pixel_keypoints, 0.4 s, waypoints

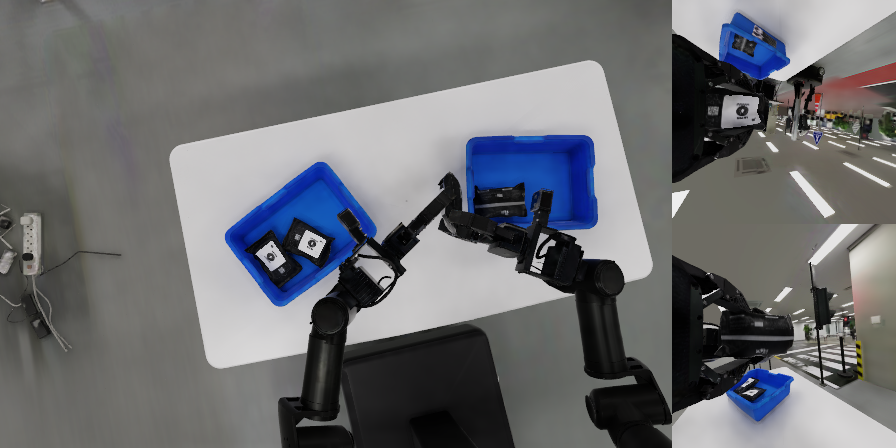R 216 -10 943, -94 -33 7, 1 17 98, 83. L 227 -56 948, 72 -69 9, -4 -17 -98, 65. Camera 1233, 0 -7 -100

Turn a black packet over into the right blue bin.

R663522499609488519602497481 L569519500614452509607464491
